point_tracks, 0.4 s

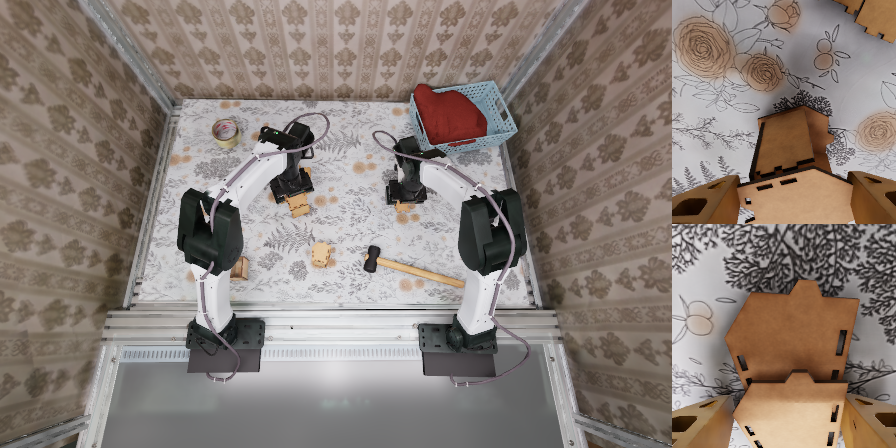R 203 -73 914, -1 27 96, 100 -4 2, 51. L -121 -81 853, -2 35 94, 92 -36 15, 54. Camera 850, 1 -33 -94
0: (411.0, 185.2, 0.799)
1: (389.9, 201.2, 0.914)
2: (412.5, 200.2, 0.915)
10: (288.9, 175.2, 0.740)
11: (306.3, 191.7, 0.858)
12: (282.3, 200.5, 0.847)

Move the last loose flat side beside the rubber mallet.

0: (411.6, 186.3, 0.800)
1: (392.3, 202.0, 0.915)
2: (411.8, 201.1, 0.916)
10: (289.1, 175.8, 0.744)
11: (304.8, 192.8, 0.861)
12: (284.3, 200.4, 0.851)
